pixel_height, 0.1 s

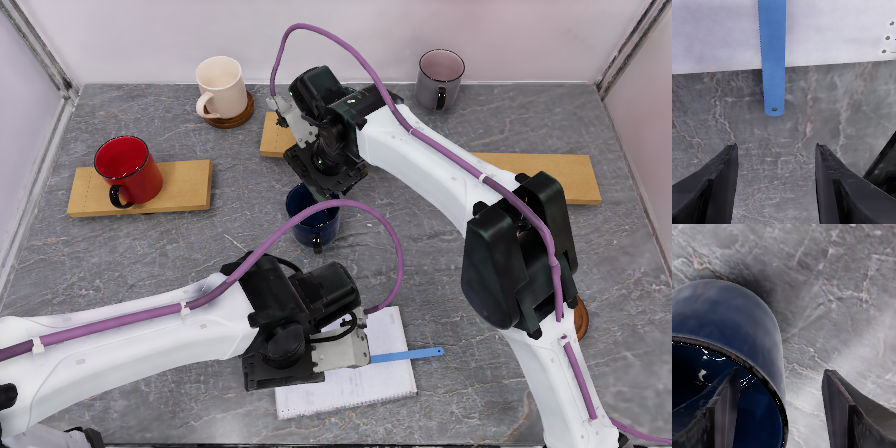R -15 653 428, -25 92 30, 76 0 65, 42. L -106 657 143, -1 100 0, 12 0 -99, 36. Camera 718, 0 87 49, 100 1 0

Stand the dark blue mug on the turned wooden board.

R329194061499500500501 L263365061500500500501
